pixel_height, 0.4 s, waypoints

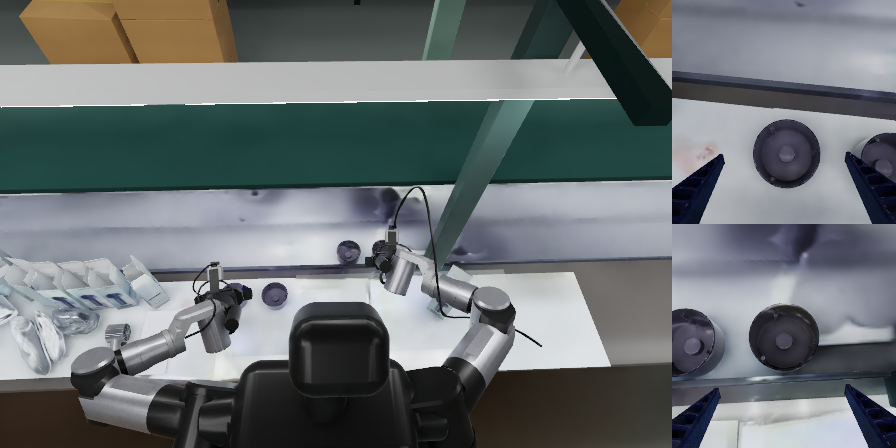R 198 1221 642, -1 78 63, 100 1 1, 103. L -331 1187 506, -13 71 69, 98 0 18, 103. Camera 1321, 1 84 54, 100 -2 0

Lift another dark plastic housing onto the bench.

R387256096500500500501 L227289134500500500501
